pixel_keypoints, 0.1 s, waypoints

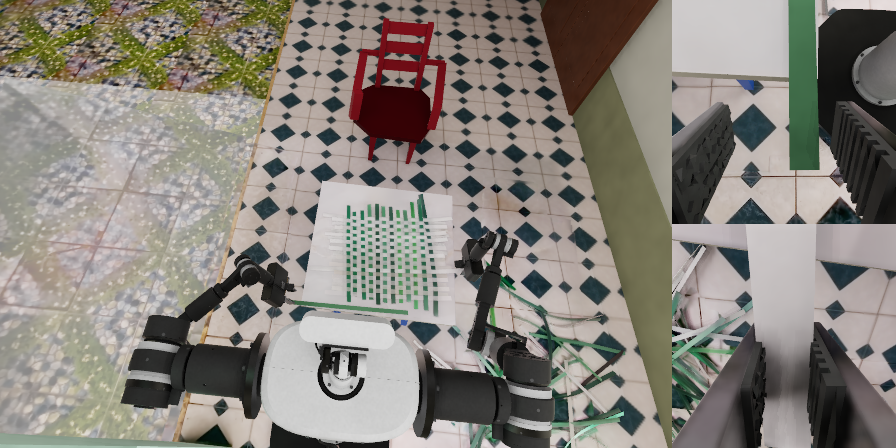R 522 191 1589, -2 49 87, 1 -87 49, 15. L -171 277 1492, 49 52 69, -9 82 -56, 45. Camera 1465, 3 -50 -87

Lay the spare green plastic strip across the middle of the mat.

R635551500626574502626567498 L438594503456623505457604500
